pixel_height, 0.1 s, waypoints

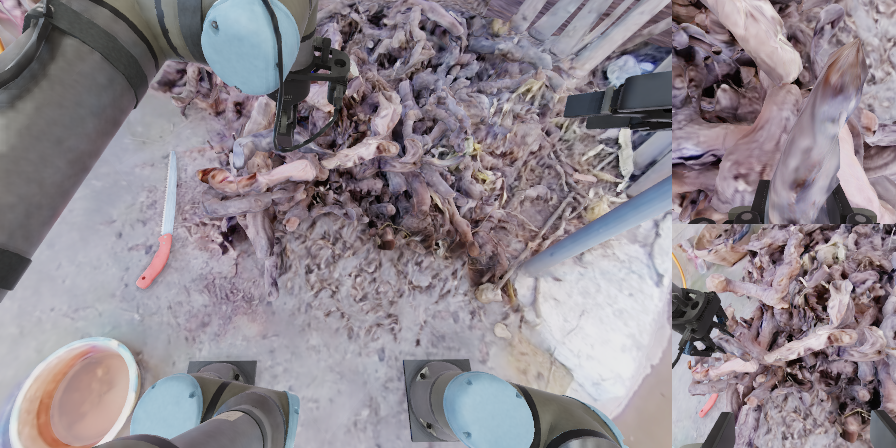R 281 222 256, -59 61 53, 81 49 33, 88. L -91 408 398, -13 99 5, -3 4 -100, 40. Camera 803, 1 89 45, 100 -1 0

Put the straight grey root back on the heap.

R577115581500500500500 L289143382500500500461
